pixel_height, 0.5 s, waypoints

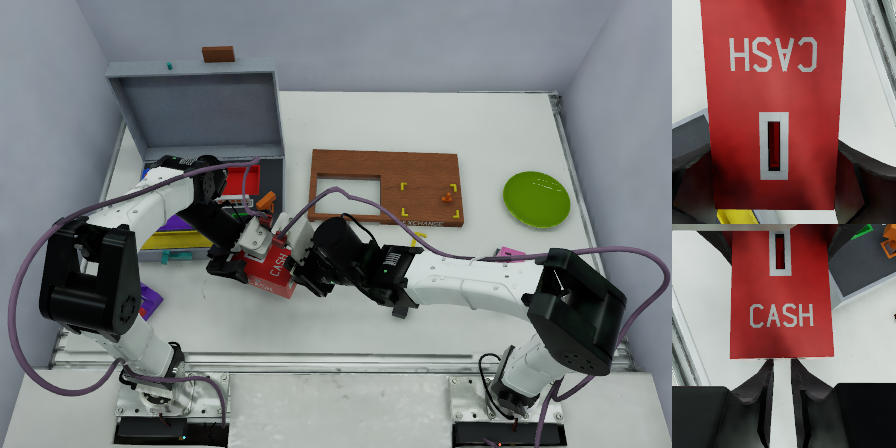R -67 832 360, -73 59 33, 40 -1 91, 12. L -156 858 397, 63 73 -26, -38 0 -93, 72. Camera 976, 0 87 49, 100 0 0

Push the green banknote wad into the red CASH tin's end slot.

R315279152500502501501 L255262119500500499487
